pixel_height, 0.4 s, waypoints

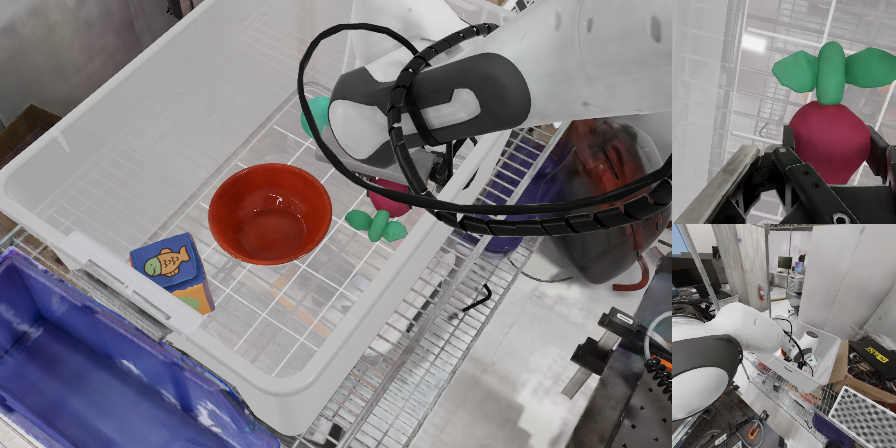R 75 814 598, 5 100 -6, -93 7 37, 54. Camera 840, 0 83 56, 100 0 0

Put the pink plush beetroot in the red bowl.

R380157106495500509459
